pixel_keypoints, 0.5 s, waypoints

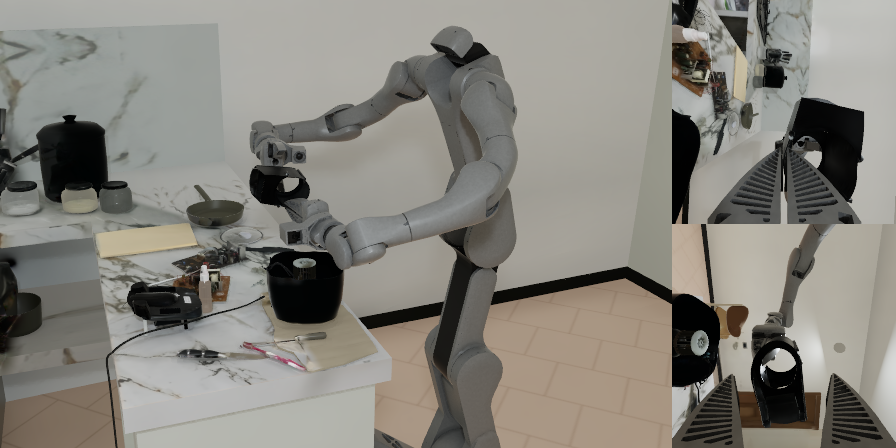R -140 -130 1931, 22 35 -91, 1 -93 -36, 118. L -114 -45 1845, -45 -30 84, -4 -93 -36, 4. Camera 887, 0 -94 -34

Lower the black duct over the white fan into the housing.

R437399495444458498448383495 L481493499457463496458472495
